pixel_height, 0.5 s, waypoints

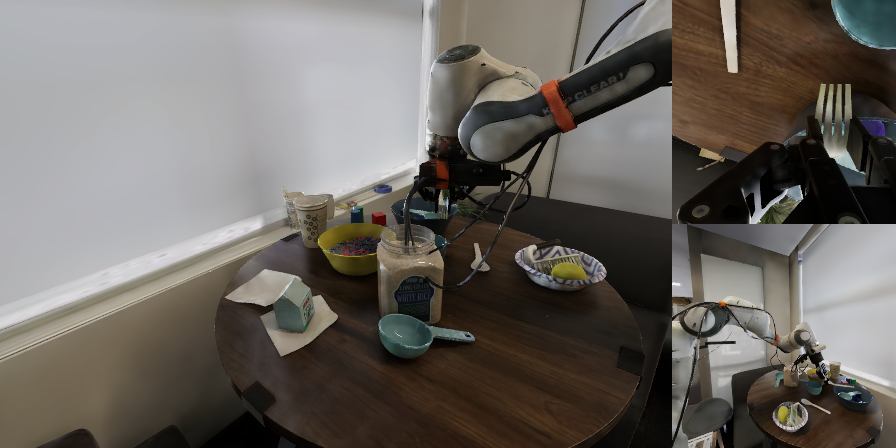R 226 284 739, 9 91 40, -98 1 20, 24. Camera 393, -3 38 92, 100 8 0

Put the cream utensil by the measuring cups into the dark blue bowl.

R423199104508513497476
